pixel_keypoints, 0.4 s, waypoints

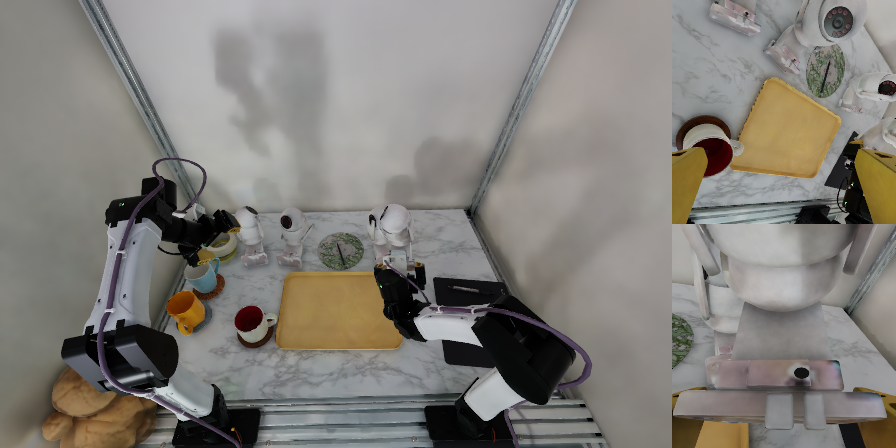R 197 126 840, 28 -49 83, 93 -7 -35, 88. L -291 49 717, 40 26 88, 71 -69 -12, 92. Camera 841, -2 -69 -72

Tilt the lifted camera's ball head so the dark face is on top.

R539592493538544469560546478 L351505519407494501384550502
